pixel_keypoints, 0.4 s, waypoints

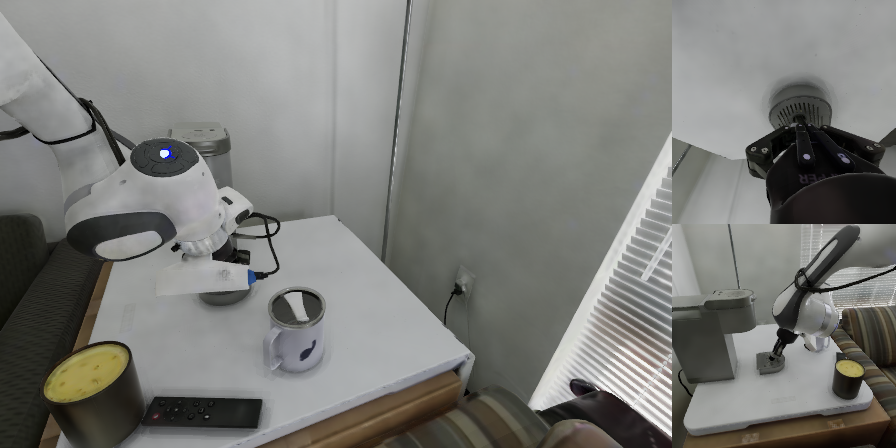R -232 108 658, -8 56 82, -99 3 -12, 0. Camera 442, 5 -89 -45

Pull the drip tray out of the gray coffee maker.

R372535482388581480381582481
